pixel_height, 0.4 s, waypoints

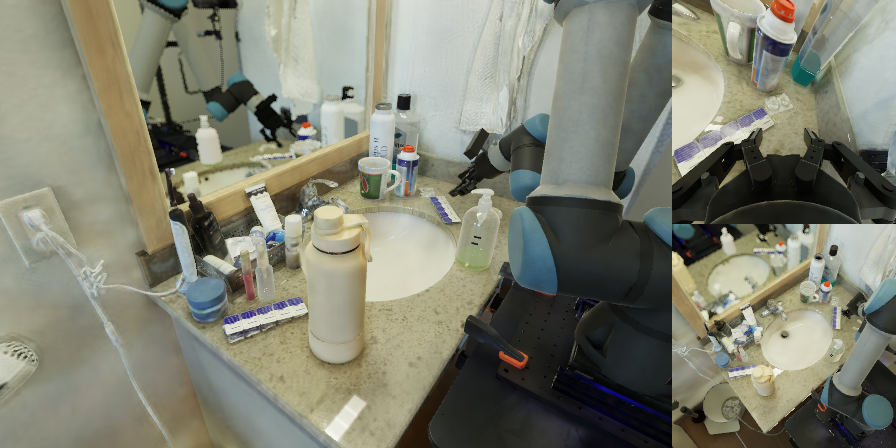R 350 442 960, -37 73 58, 53 -35 77, 66. Camera 499, 0 51 86, 100 0 0

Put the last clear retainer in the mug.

R474189060510461451484
